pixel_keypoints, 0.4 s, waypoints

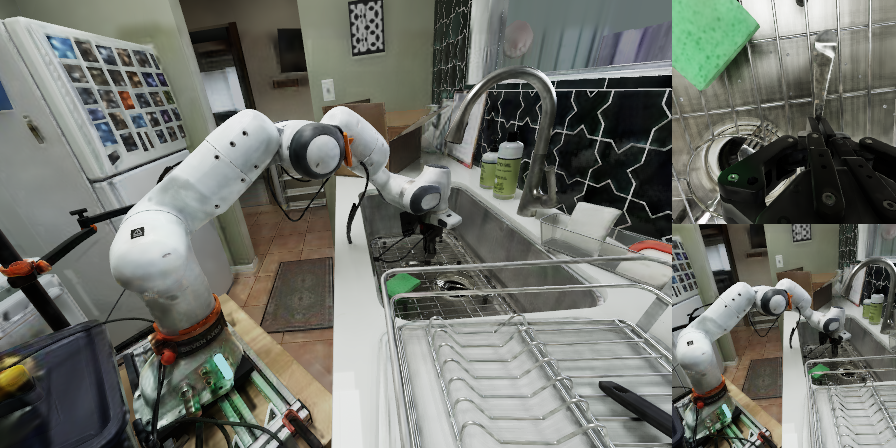R 324 132 959, 4 89 45, 16 -45 88, 6. Camera 626, -12 -89 -44

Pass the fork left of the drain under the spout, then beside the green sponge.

R595496476592543482591540472
